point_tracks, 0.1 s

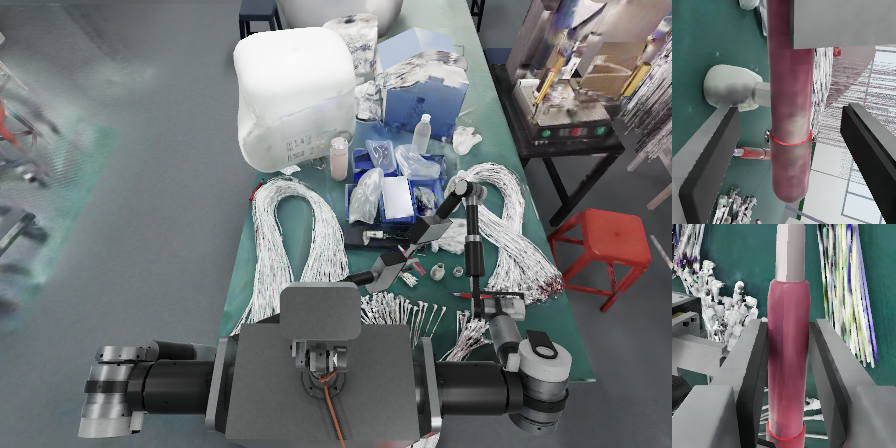R 249 102 1339, -46 72 52, 69 -8 72, 15. L 255 138 1320, 83 -14 53, 30 -69 -66, 42. Camera 1301, 0 -55 -84
0: (429.7, 228.8, 1.277)
1: (406.2, 254.7, 1.326)
2: (411.9, 253.3, 1.352)
10: (384.5, 272.7, 1.256)
11: (416.0, 259.4, 1.299)
12: (408.1, 270.8, 1.340)

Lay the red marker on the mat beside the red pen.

0: (432.6, 228.2, 1.279)
1: (409.4, 254.0, 1.329)
2: (414.3, 252.8, 1.352)
10: (382.9, 273.0, 1.251)
11: (414.5, 259.6, 1.295)
12: (406.7, 271.1, 1.336)
